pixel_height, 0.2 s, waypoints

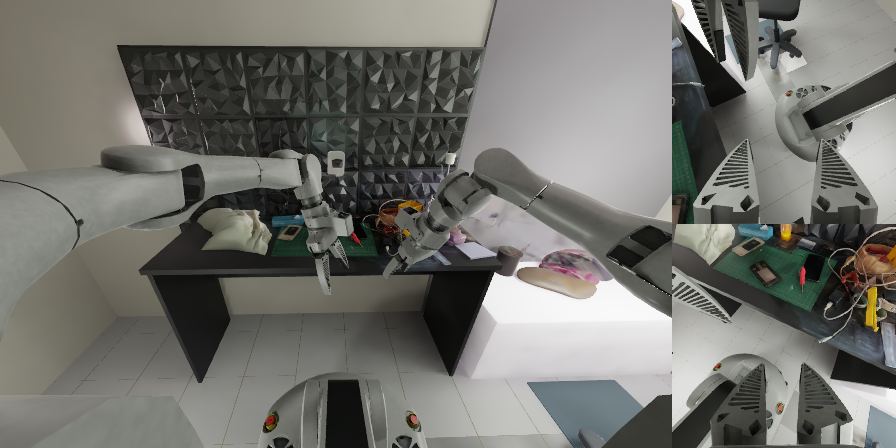R 188 463 574, -21 90 37, 87 0 49, 65. L 3 471 551, 26 96 -13, -43 0 -90, 119. Base. Camera 553, 0 46 89, 100 0 0

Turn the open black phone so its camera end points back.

R396271091500500500501 L337278083500500500500 B510502500
